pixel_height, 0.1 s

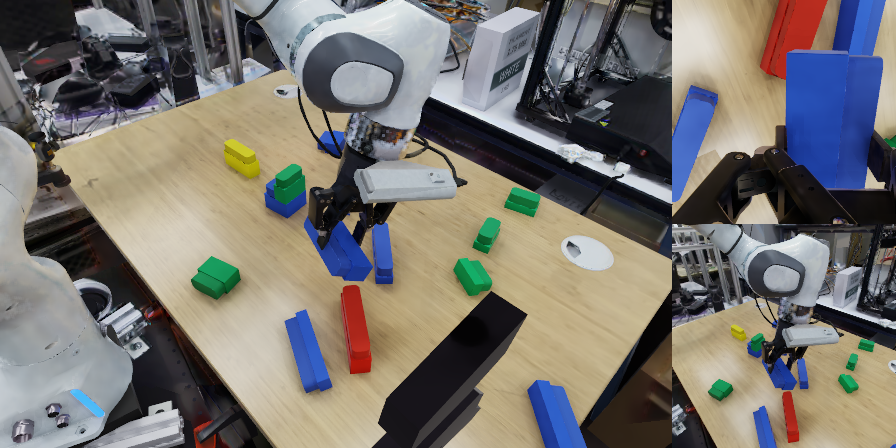R 6 485 493, -26 96 -10, -87 -28 -40, 57. Camera 624, 0 68 74, 100 0 0

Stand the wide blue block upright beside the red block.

R368251131491510521461
